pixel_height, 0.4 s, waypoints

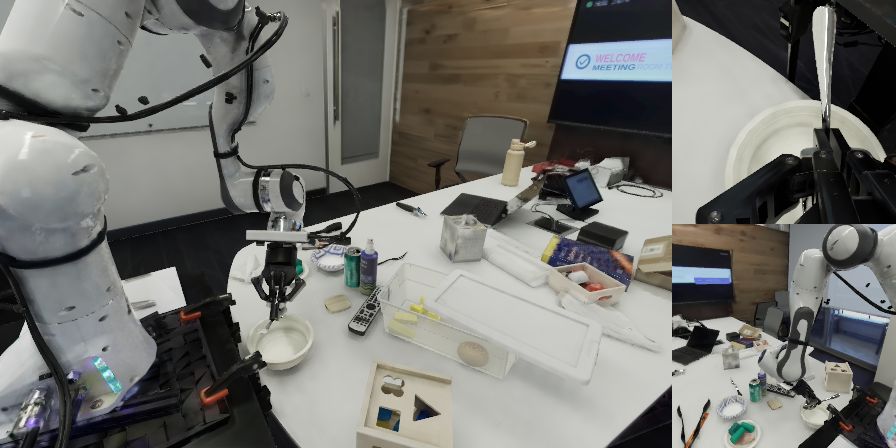R -141 504 574, -6 68 -73, -100 2 9, 7. Camera 628, 0 43 90, 100 1 0

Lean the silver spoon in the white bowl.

R278321122495492502493
